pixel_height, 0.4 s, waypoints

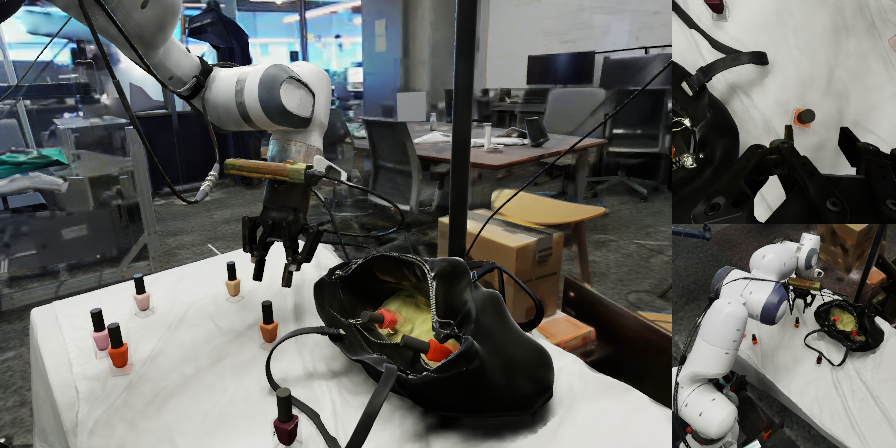R -114 311 686, -20 91 -37, -90 -2 43, 50. Camera 421, -1 31 95, 100 4 0

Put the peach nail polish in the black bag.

R268303076498501498500
